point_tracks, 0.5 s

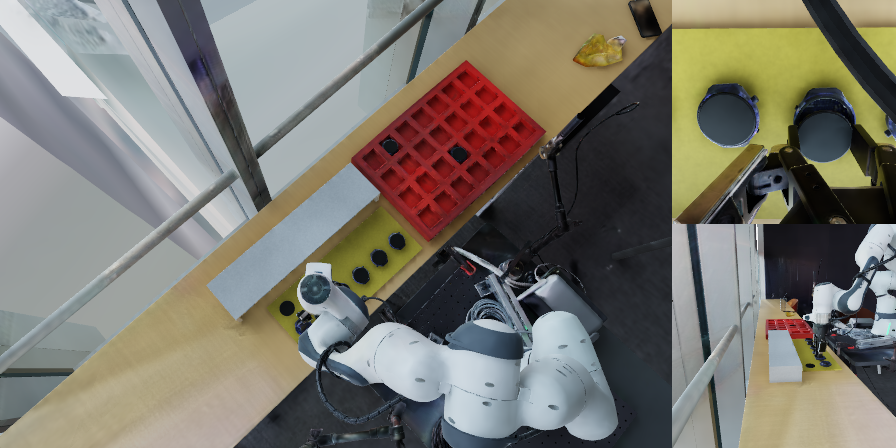R -46 231 1424, 0 27 96, -73 65 -18, 43. Camera 1466, 1 -28 -96
0: (318.4, 300.0, 1.309)
1: (328.2, 297.6, 1.430)
2: (311.7, 312.9, 1.418)

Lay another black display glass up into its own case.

0: (320.9, 302.7, 1.301)
1: (325.1, 305.1, 1.419)
2: (319.0, 310.7, 1.414)
